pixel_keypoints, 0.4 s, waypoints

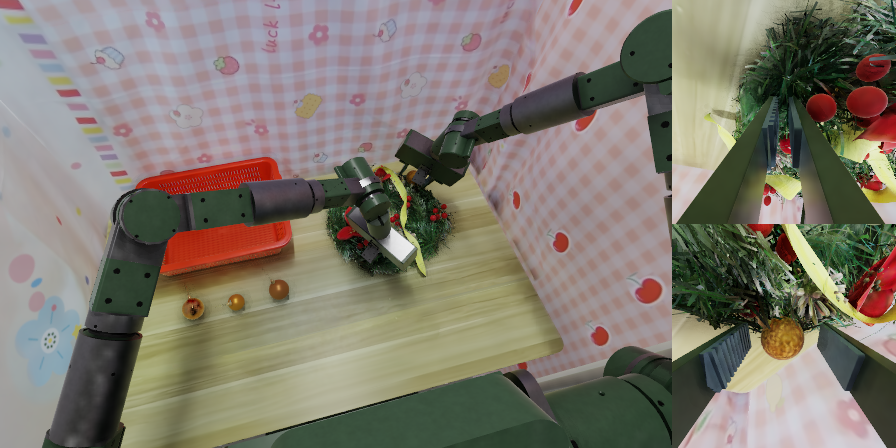R 206 -125 951, -14 23 96, -88 -48 -1, 63. L 115 62 858, 18 32 93, -70 -62 35, 9. Camera 828, 0 -51 -86

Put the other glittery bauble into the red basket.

R593404513583437511569425511 L544519510545536507551545510
